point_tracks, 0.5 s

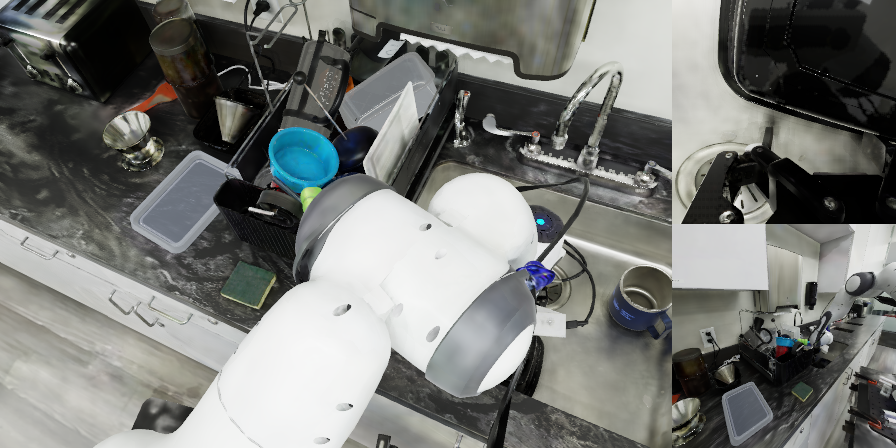R 316 171 1086, 8 50 86, -99 -6 13, 83. Camera 1046, -14 -53 -83
0: (509.5, 286.5, 0.983)
1: (525.3, 313.7, 1.080)
2: (470.9, 309.3, 1.093)

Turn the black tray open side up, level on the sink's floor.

0: (509.9, 299.3, 0.953)
1: (516.8, 324.6, 1.058)
2: (462.8, 316.9, 1.060)
